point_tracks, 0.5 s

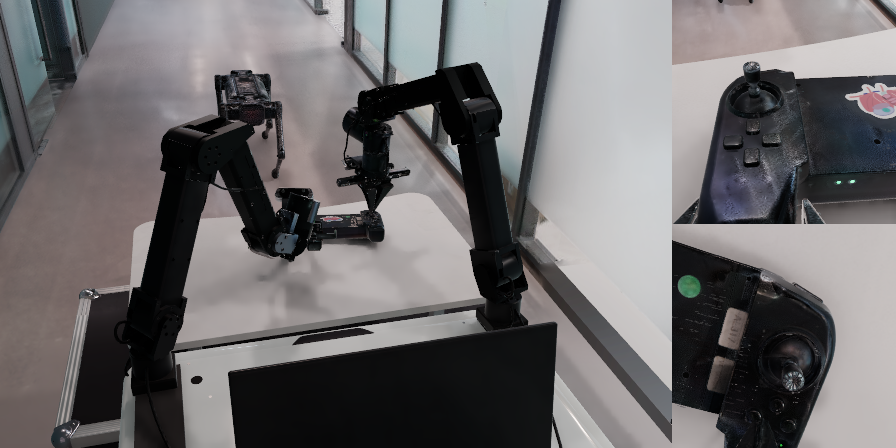R 80 -35 1390, -4 85 53, 92 -17 35, 0. L -86 20 1363, -2 -8 100, 100 0 2, 40. Camera 722, 0 -87 -49
0: (376.2, 158.8, 1.327)
1: (368.2, 208.8, 1.387)
2: (376.4, 207.3, 1.393)
10: (293.7, 239.1, 1.244)
11: (310.1, 233.1, 1.364)
12: (282.2, 233.0, 1.363)

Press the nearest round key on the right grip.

0: (377.5, 162.6, 1.319)
1: (370.9, 212.9, 1.378)
2: (379.1, 211.2, 1.385)
10: (293.8, 239.1, 1.244)
11: (307.5, 233.0, 1.364)
12: (285.0, 232.9, 1.363)
